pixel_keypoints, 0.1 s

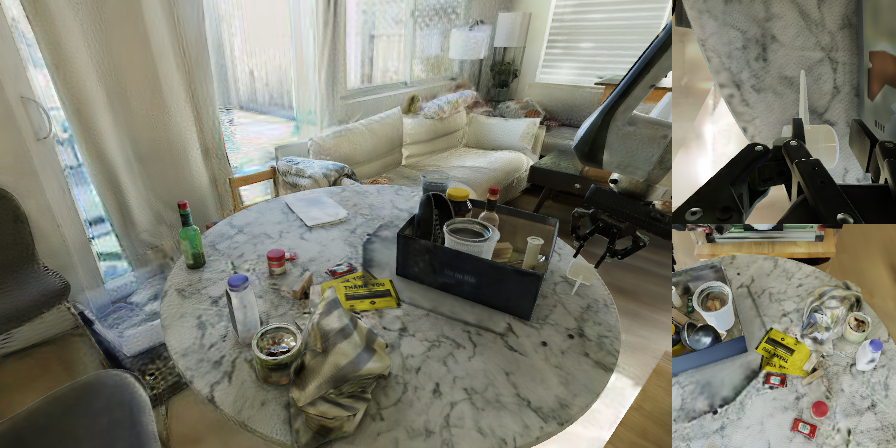R 537 72 803, -11 81 58, -70 -48 53, 39. Camera 526, -2 -89 -46

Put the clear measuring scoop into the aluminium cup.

R781481500763560502737541498
